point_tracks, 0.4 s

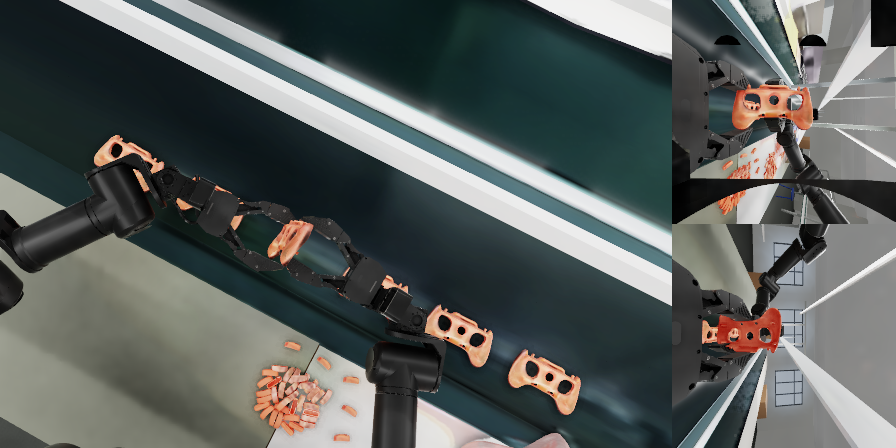R -75 22 859, -83 -54 -9, 53 -84 15, 62. L -85 46 915, 87 45 19, -43 89 -11, 69. Camera 1050, 0 -14 -99
0: (350.1, 273.1, 0.870)
1: (280.7, 256.2, 0.853)
2: (305.8, 217.3, 0.865)
10: (232.0, 219.8, 0.892)
11: (280.0, 270.0, 0.910)
12: (301.1, 227.1, 0.920)

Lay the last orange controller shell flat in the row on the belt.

0: (350.2, 273.0, 0.870)
1: (284.9, 249.9, 0.855)
2: (301.9, 223.4, 0.863)
10: (232.0, 219.6, 0.892)
11: (284.0, 261.8, 0.911)
12: (297.2, 234.9, 0.918)
